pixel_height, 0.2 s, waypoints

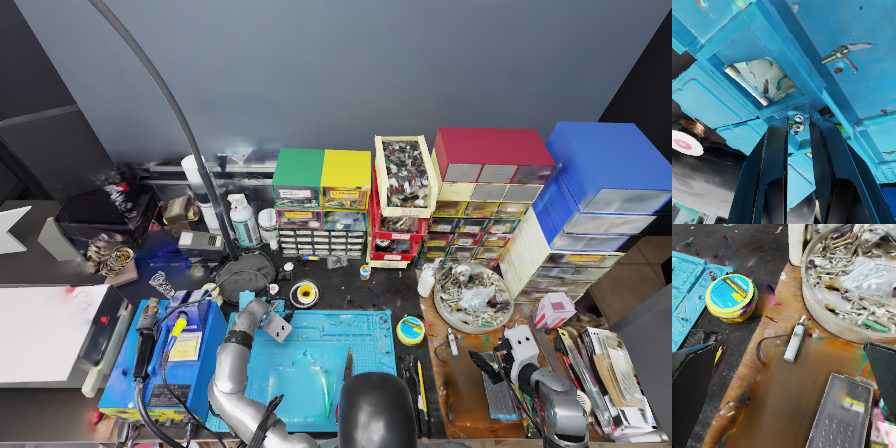R 342 772 300, -34 58 74, 93 7 37, 82. L -206 918 440, -13 93 33, -59 20 -78, 11. Camera 935, 0 76 65, 100 0 0

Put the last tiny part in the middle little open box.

R488348163500500500500 L262318018501500501508
